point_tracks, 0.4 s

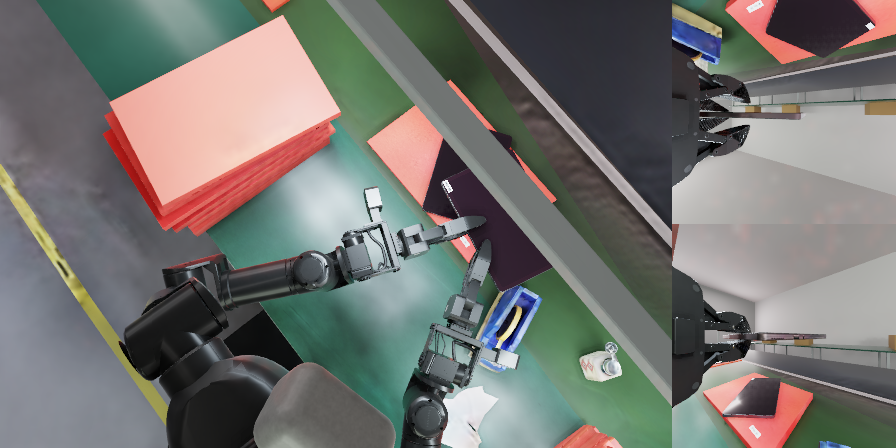R 297 44 1144, 37 -91 19, -1 20 98, 10. L 285 -2 1155, 96 -28 7, 1 -20 -98, 42. Camera 1395, 0 -20 -98
0: (465.7, 302.4, 1.121)
1: (487.1, 244.7, 1.130)
2: (483.2, 247.2, 1.159)
10: (421.4, 239.9, 1.147)
11: (481.9, 219.9, 1.125)
12: (474.1, 226.0, 1.185)

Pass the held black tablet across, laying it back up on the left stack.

0: (465.9, 302.5, 1.122)
1: (486.7, 245.3, 1.135)
2: (484.1, 247.0, 1.154)
10: (423.5, 239.5, 1.147)
11: (481.4, 221.6, 1.145)
12: (478.9, 223.6, 1.164)
